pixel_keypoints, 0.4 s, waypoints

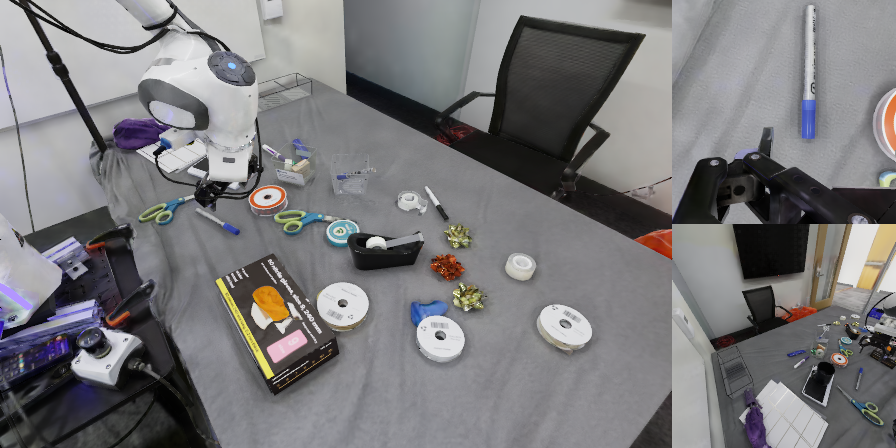R -245 -60 825, -27 50 82, 60 -58 55, 88. Camera 612, -5 -74 -67

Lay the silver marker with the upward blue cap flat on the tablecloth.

R395411500371484494411444502
